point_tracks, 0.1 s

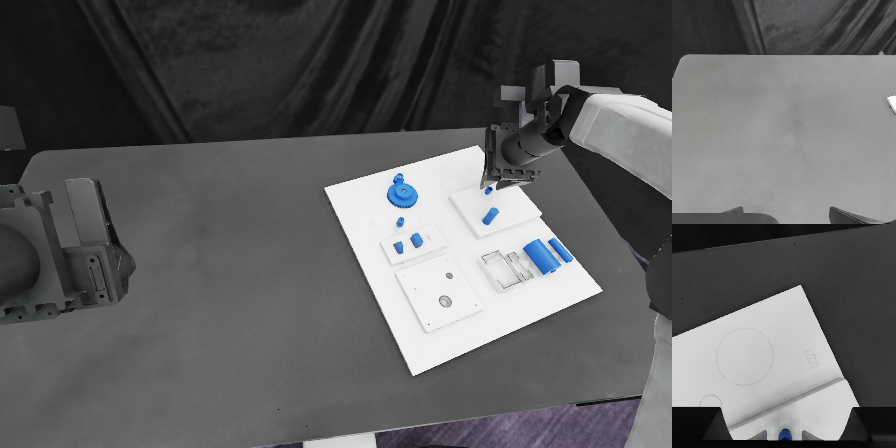R 311 -76 651, -2 10 100, 100 5 1, 30. L -245 47 321, -14 -24 96, 99 -10 12, 74. Camera 536, 4 -54 -84
0: (527.9, 170.1, 0.531)
1: (479.1, 185.1, 0.650)
2: (504.1, 186.5, 0.651)
10: (-25.9, 343.8, 0.206)
11: (137.5, 266.3, 0.327)
12: (34.6, 277.0, 0.315)

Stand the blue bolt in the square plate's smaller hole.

0: (526.1, 173.6, 0.535)
1: (478.3, 188.6, 0.654)
2: (503.1, 189.9, 0.654)
10: (-25.8, 343.6, 0.206)
11: (137.6, 266.4, 0.327)
12: (34.8, 277.2, 0.315)
